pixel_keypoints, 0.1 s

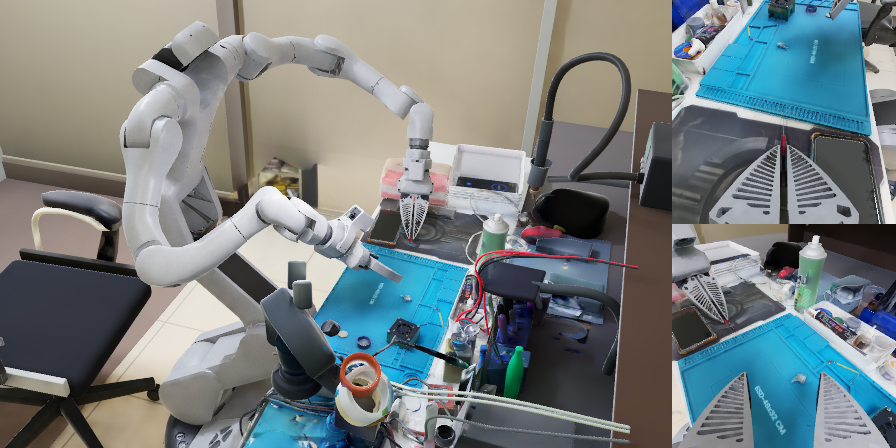R 124 110 1870, 63 36 68, 52 45 -72, 92. L 214 29 2117, -8 100 -1, -99 -8 11, 5. Camera 1244, 0 -83 -56

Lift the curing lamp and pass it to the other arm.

R516544503535551503558590498 L578453501573516500578517501
